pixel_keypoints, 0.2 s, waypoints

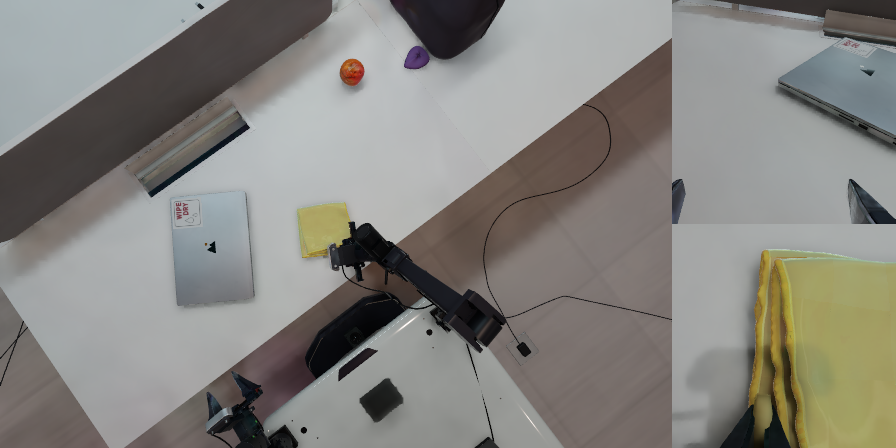R 6 84 1121, -67 7 74, -13 -99 -3, 9. L -305 435 1004, -61 -73 30, 75 -66 -8, 88. Camera 1142, 1 -7 -100

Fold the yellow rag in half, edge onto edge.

R531541498503547498502536499
